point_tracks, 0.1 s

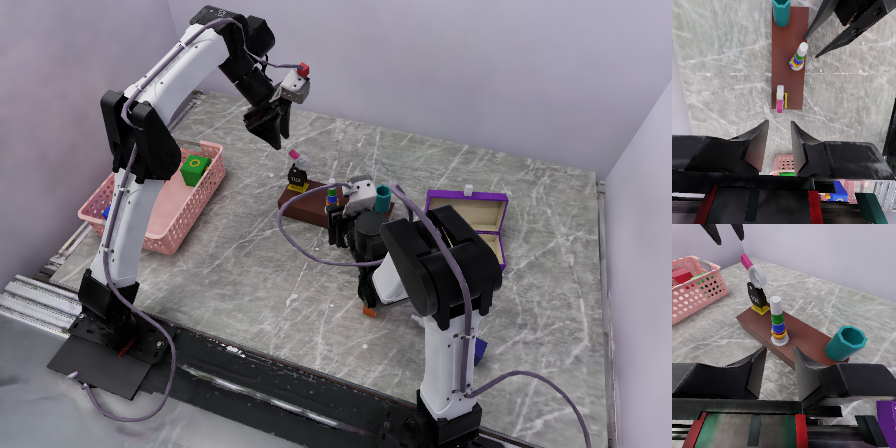R 10 -22 932, -32 -66 68, 95 -25 21, 44. L -113 -181 928, 59 66 47, -34 73 -59, 36. Camera 799, -1 -62 -78
0: (361.4, 253.5, 0.851)
1: (326.3, 217.1, 0.926)
2: (355.0, 209.7, 0.939)
10: (242.4, 92.0, 0.872)
11: (276.3, 146.0, 0.911)
12: (287.5, 129.4, 0.945)

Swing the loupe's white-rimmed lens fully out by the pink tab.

0: (361.3, 253.7, 0.852)
1: (325.7, 217.7, 0.927)
2: (354.5, 210.2, 0.941)
10: (242.9, 92.2, 0.875)
11: (276.7, 146.0, 0.914)
12: (287.7, 129.6, 0.947)
